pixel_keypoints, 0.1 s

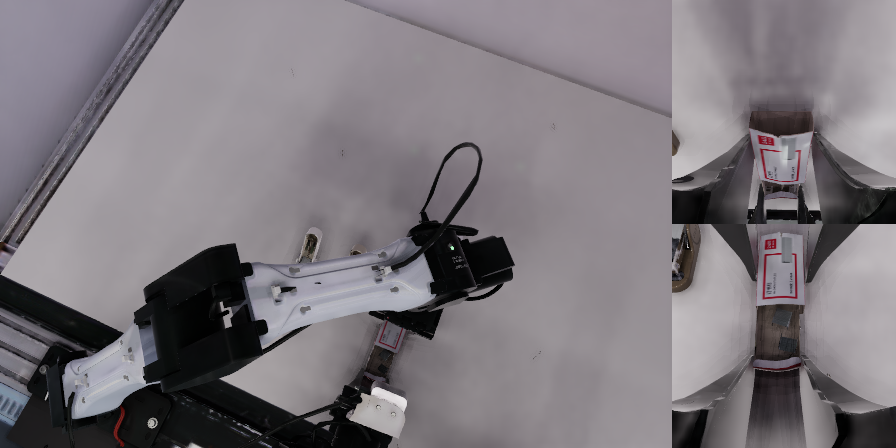R 52 223 702, 35 -72 60, 93 35 -12, 32. L 91 141 737, -1 26 97, 92 37 -9, 37. Camera 759, 1 -31 -95

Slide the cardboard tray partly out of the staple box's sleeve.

R507866498522734499553754499 L573631502579651501546631502
